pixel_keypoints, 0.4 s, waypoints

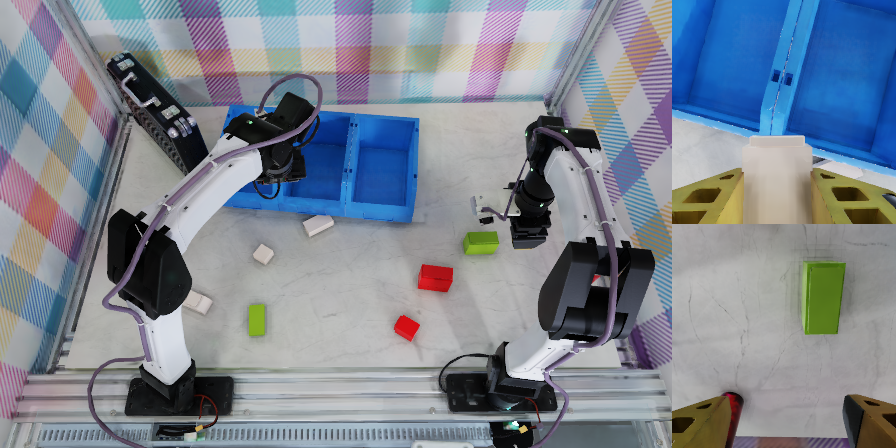R 346 7 908, 1 51 86, -2 -86 51, 59. L -115 -107 944, -9 3 100, 99 -12 9, 31. Camera 950, -2 -50 -87

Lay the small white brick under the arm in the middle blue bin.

L474380629485395611477394617
